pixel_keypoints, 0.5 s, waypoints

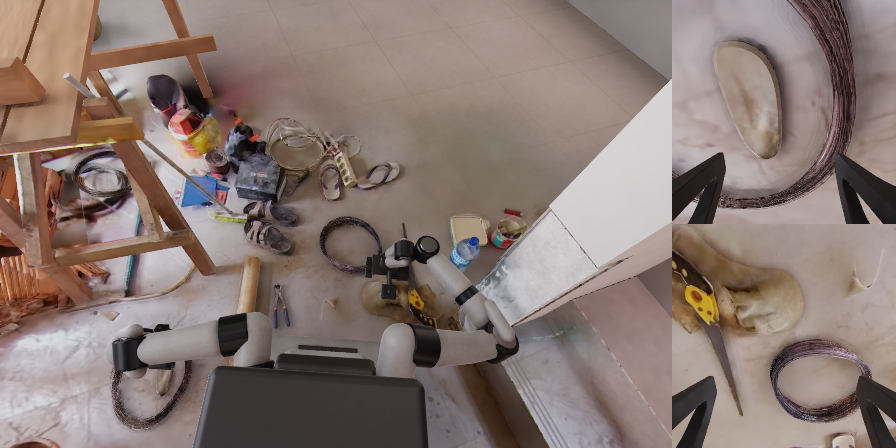R 160 174 1162, -4 52 86, -100 -9 1, 89. L -605 491 1221, -1 62 78, 100 2 0, 70. Camera 1415, 3 -52 -85

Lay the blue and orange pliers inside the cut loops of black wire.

R554555500564580500532576500 L336647430359679427336656448
